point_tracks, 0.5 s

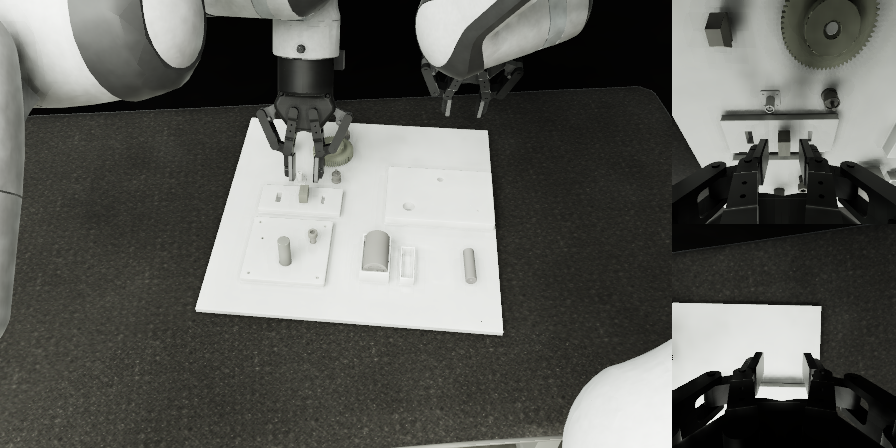R 183 -171 962, 3 51 86, 100 6 -8, 35. L -45 -79 953, -3 93 35, 99 7 -9, 27. Camera 706, -1 -67 -74
0: (476.6, 41.7, 0.859)
1: (444.9, 103.2, 0.965)
2: (483.9, 105.0, 0.960)
10: (305.7, 82.0, 0.911)
11: (321.1, 168.7, 0.951)
12: (287.9, 166.8, 0.955)

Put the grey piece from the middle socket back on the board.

0: (476.4, 41.8, 0.859)
1: (444.7, 103.2, 0.965)
2: (483.9, 105.0, 0.961)
10: (292.3, 36.0, 0.847)
11: (308.9, 130.4, 0.892)
12: (273.8, 127.8, 0.897)
